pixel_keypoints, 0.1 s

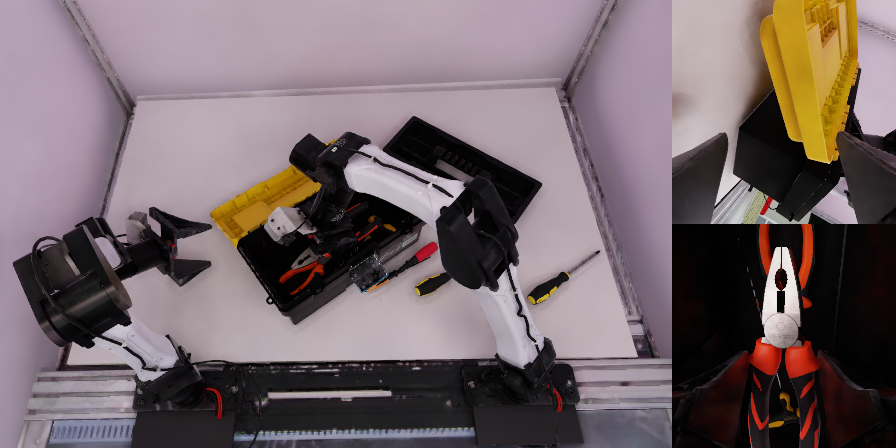R -22 38 975, -33 69 64, -59 -68 43, 59. L -271 43 1012, 68 -32 65, 13 -83 -54, 88. Camera 956, -4 -51 -86

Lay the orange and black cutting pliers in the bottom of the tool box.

R511467508497541518486520500 L315564500368497498369564502
